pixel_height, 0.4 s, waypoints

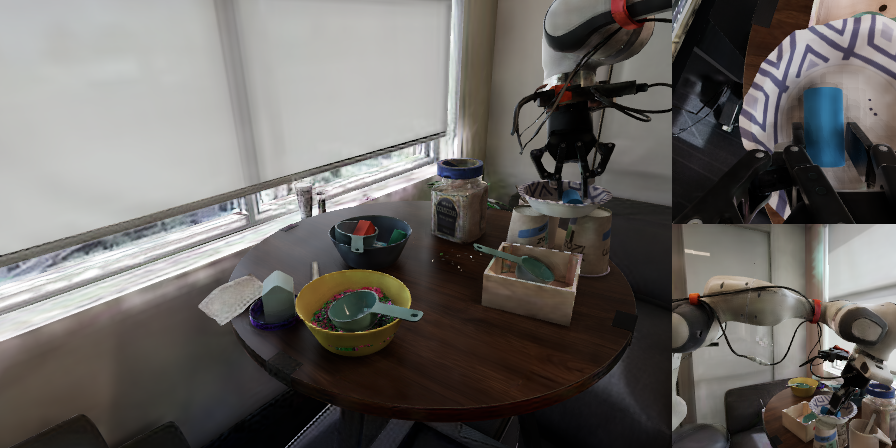R 420 260 701, -7 89 -45, -92 12 38, 36. Camera 401, -3 38 93, 100 7 0

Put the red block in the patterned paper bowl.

R574159205500500500501
